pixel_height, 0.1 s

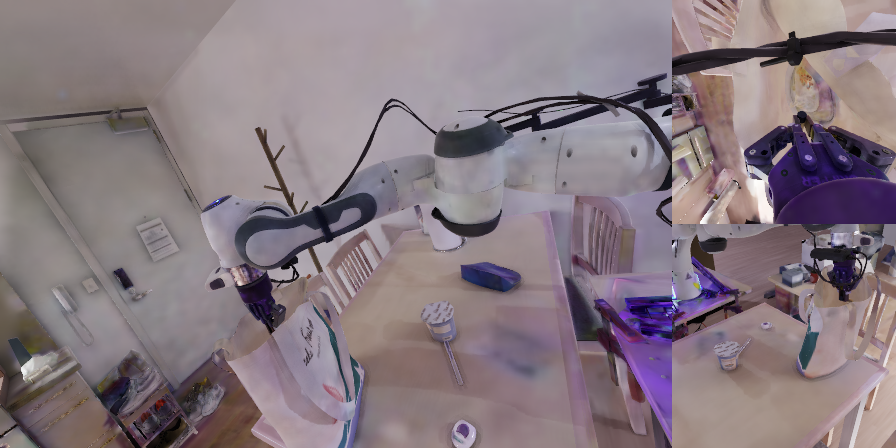R -298 336 577, -12 98 14, 78 18 -60, 16. Camera 617, -9 23 97, 93 37 0

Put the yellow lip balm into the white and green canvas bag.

R278342245500500502484
